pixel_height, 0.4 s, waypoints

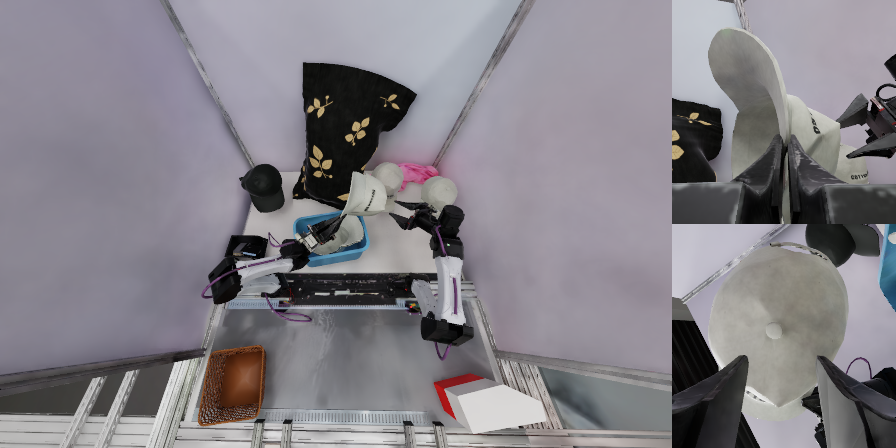R 214 606 404, -62 23 75, -28 83 -49, 50. L 5 542 335, 67 -69 29, 61 28 -74, 3. Camera 955, -2 87 49, 100 3 0

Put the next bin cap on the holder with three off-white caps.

R394207350496494500501 L342216412500499500497
